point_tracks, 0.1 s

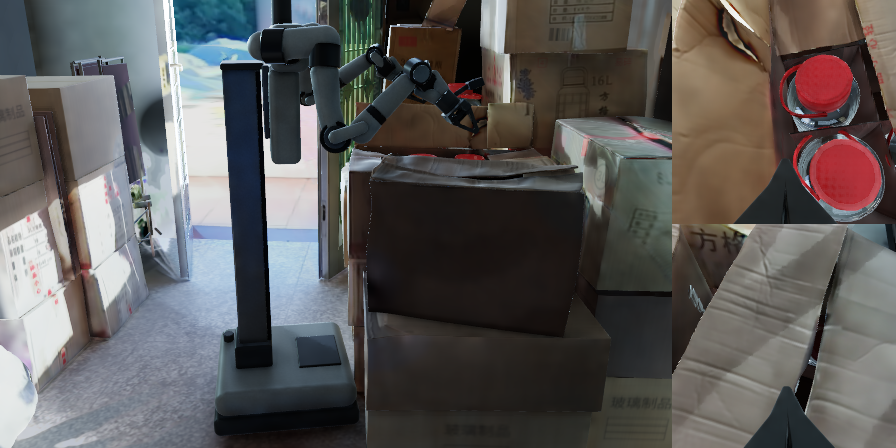R 390 -266 1662, 73 66 16, 1 22 -97, 0. L 317 -450 2150, 74 63 23, -15 49 -86, 0. Base. Camera 1370, 0 -94 -34
0: (444.9, 99.7, 1.643)
1: (474.0, 129.2, 1.672)
2: (475.7, 129.7, 1.652)
10: (399.7, 77.6, 2.122)
11: (423.2, 101.2, 2.141)
12: (423.3, 99.5, 2.159)
base: (0.000, 0.000, 0.000)

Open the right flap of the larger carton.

0: (443.5, 107.0, 1.646)
1: (472.1, 137.4, 1.672)
2: (473.1, 138.4, 1.653)
10: (399.0, 82.9, 2.126)
11: (422.3, 107.0, 2.131)
12: (423.2, 105.4, 2.148)
